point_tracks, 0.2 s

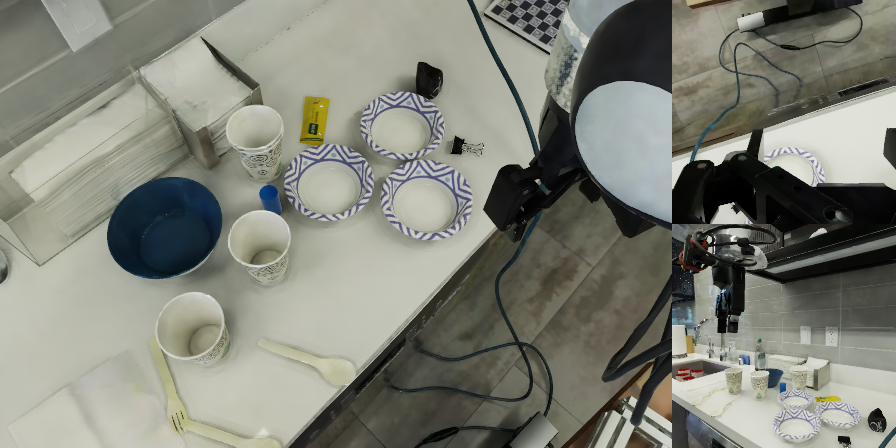R 208 -9 499, 11 52 84, -89 42 -15, 84. Camera 759, 0 -46 -89
0: (587.3, 131.9, 0.397)
1: (592.5, 193.1, 0.507)
2: (504.5, 237.9, 0.491)

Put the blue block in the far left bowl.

0: (576.8, 133.4, 0.403)
1: (574.6, 198.3, 0.511)
2: (507.0, 232.7, 0.499)
